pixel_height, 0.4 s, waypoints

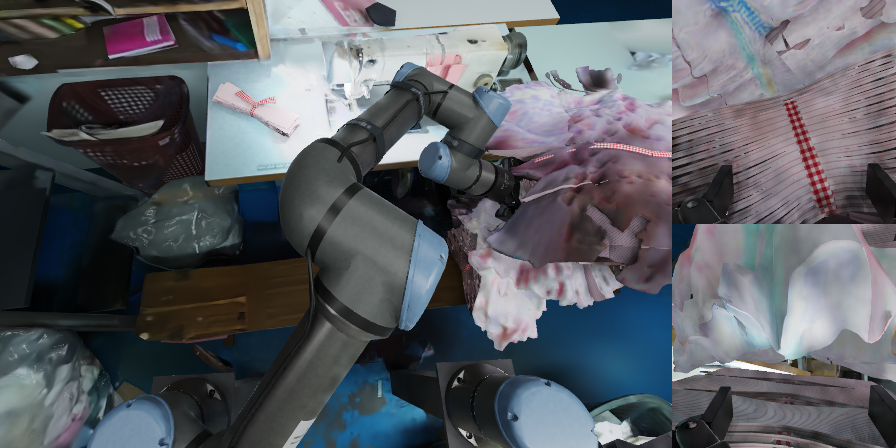R 755 729 309, -86 44 25, -24 8 -97, 88. L 491 688 359, 90 43 -4, 17 -26 95, 87. Camera 792, 3 92 38, 100 -3 0

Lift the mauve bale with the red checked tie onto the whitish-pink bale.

R638228067500500500500 L538200113501500499501
